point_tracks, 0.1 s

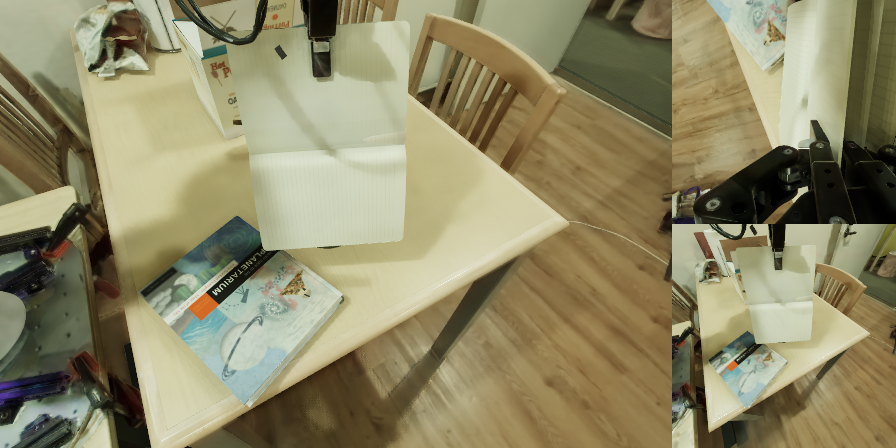R -18 -186 407, 3 83 55, -15 -54 83, 6. Camera 508, 0 -62 -78
0: (314.2, -69.7, 0.340)
1: (321.9, 65.9, 0.396)
2: (319.4, 62.3, 0.417)

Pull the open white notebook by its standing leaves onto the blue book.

0: (277.9, -73.6, 0.313)
1: (285.8, 71.9, 0.374)
2: (287.3, 67.9, 0.391)
